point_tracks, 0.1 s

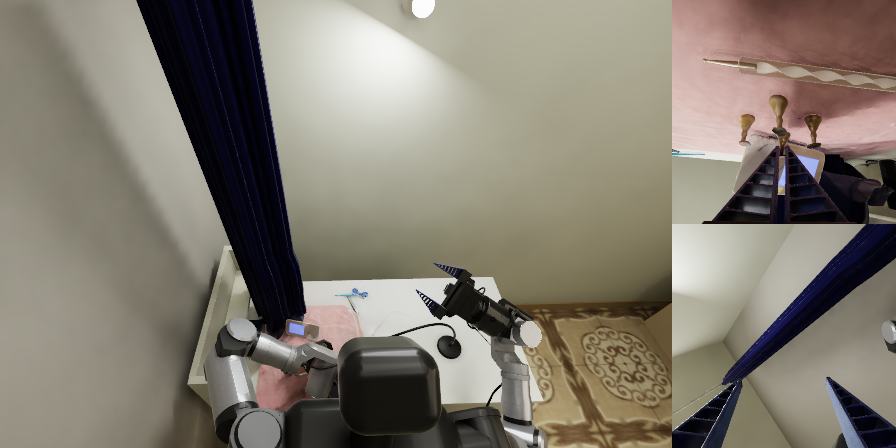R 245 145 880, -84 -55 0, -55 83 5, 84. L -93 434 1176, -21 14 97, -92 31 -24, 8. Camera 1184, -1 -68 -73
0: (465.4, 303.1, 0.880)
1: (438.8, 262.3, 0.877)
2: (416.9, 294.4, 0.883)
10: (314.8, 353.7, 1.060)
11: (306.2, 347.2, 1.173)
12: (313.6, 344.0, 1.180)

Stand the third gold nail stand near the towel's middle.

0: (465.3, 303.2, 0.880)
1: (438.9, 262.2, 0.877)
2: (416.8, 294.6, 0.883)
10: (314.9, 354.0, 1.061)
11: (306.8, 347.2, 1.174)
12: (313.2, 344.4, 1.180)
